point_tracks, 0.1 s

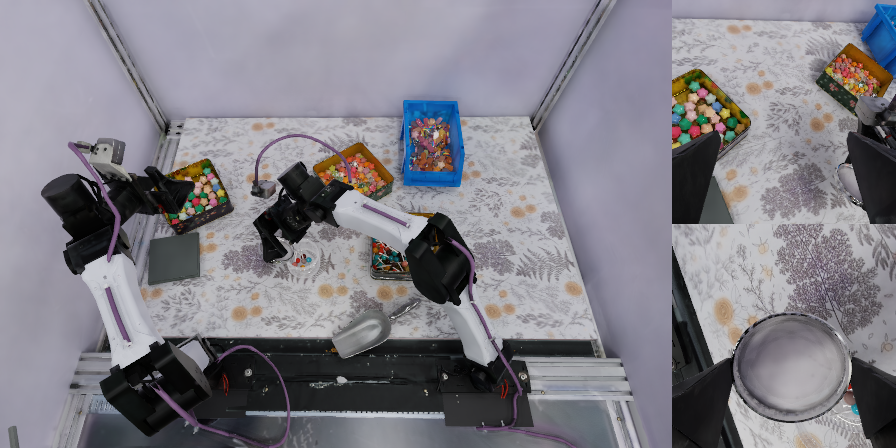R -145 51 961, -72 39 57, 36 -50 79, 86. L -337 -87 816, 38 -68 62, 90 12 -42, 98. Camera 960, -2 -50 -87
0: (309.8, 226.2, 0.892)
1: (263.9, 258.1, 0.919)
2: (285.3, 234.0, 1.003)
10: (127.4, 221.6, 0.741)
11: (190.9, 183.2, 0.791)
12: (148.2, 179.1, 0.841)

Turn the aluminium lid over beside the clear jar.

0: (320.9, 218.1, 0.865)
1: (263.8, 237.3, 0.865)
2: (283.9, 230.6, 0.953)
10: (156.4, 227.3, 0.772)
11: (222.1, 198.5, 0.791)
12: (190.2, 182.8, 0.861)
